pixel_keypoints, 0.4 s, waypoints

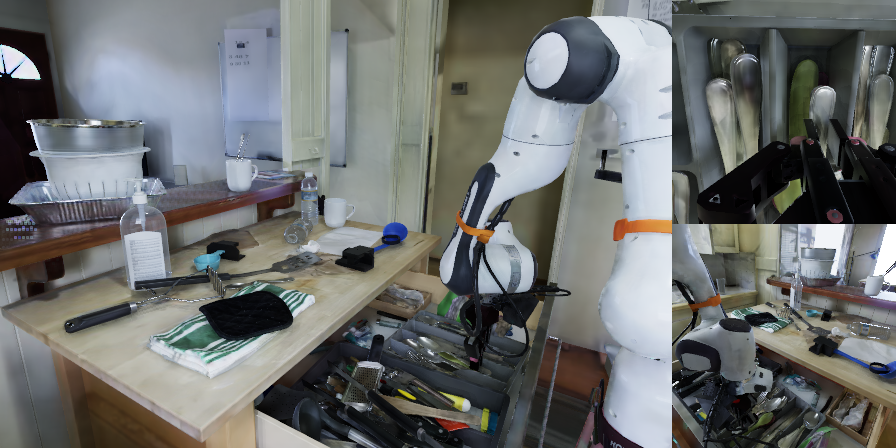R 328 325 949, -1 97 25, -60 20 -77, 16. Camera 430, 1 -96 -28

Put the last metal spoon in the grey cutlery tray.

R642634509640695517632710505
